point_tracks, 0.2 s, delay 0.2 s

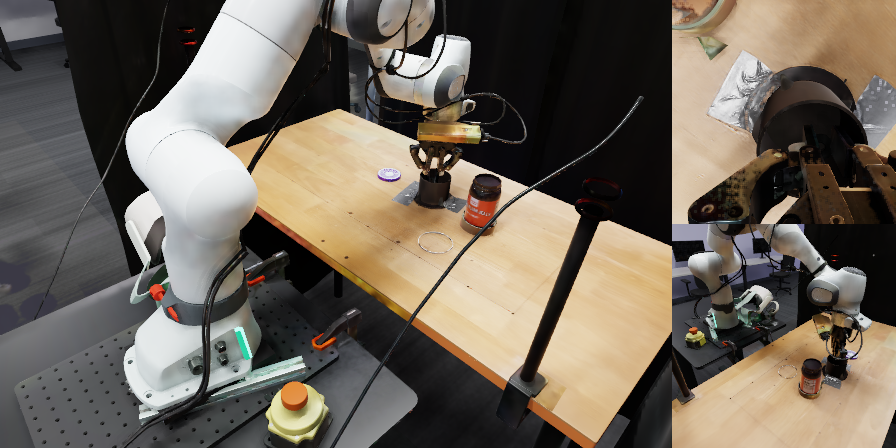R 244 -116 1217, -2 82 57, -99 -7 7, 19. Camera 674, 0 -81 -58
0: (438.6, 134.7, 1.148)
1: (439.6, 178.9, 1.215)
2: (424.4, 178.0, 1.218)

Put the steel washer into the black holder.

0: (439.7, 139.5, 1.161)
1: (437.5, 182.3, 1.231)
2: (429.6, 181.8, 1.232)
